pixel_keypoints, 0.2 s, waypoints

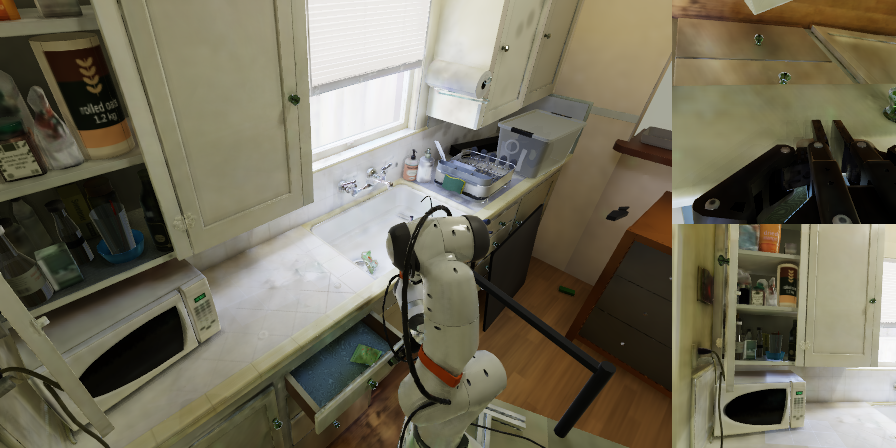R 200 488 1280, -47 71 52, -58 20 -79, 12. Camera 1028, 0 -82 -58

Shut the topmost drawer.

R562662533544679539538688533
